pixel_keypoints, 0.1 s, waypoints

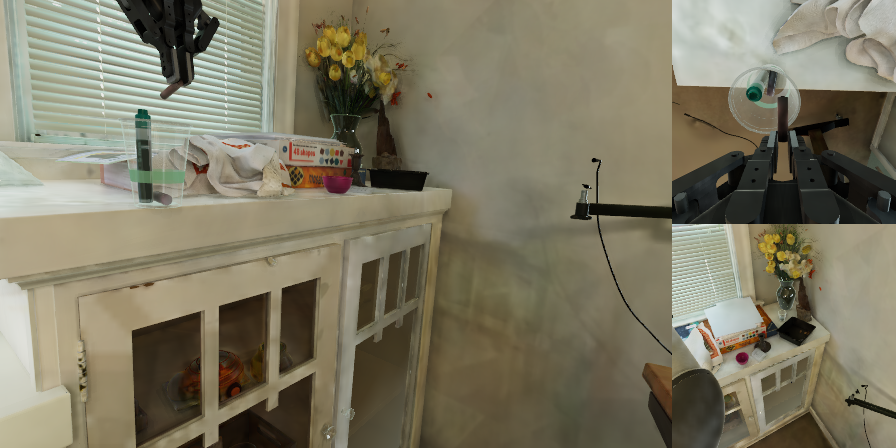R -199 -197 474, 10 99 5, 60 -10 80, 10. Camera 466, 6 -98 -17

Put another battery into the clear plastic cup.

R320129474324264482340270467
